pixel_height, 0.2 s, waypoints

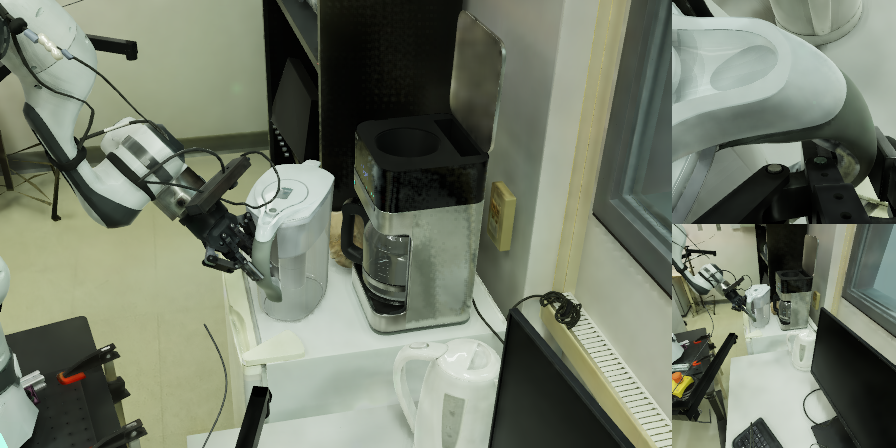R -134 840 1186, 70 68 -22, -47 20 -86, 22. Camera 1005, 0 53 85, 100 0 0

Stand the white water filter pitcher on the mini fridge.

R258270164499500500513
